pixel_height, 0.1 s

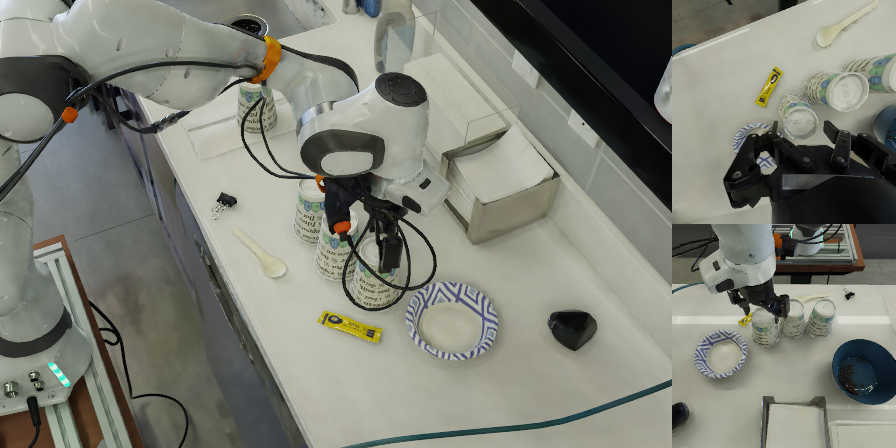R 87 1044 809, -3 100 -1, -15 0 99, 77. Camera 1158, 1 77 64, 100 -2 0

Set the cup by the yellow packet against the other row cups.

R379255103501500497485
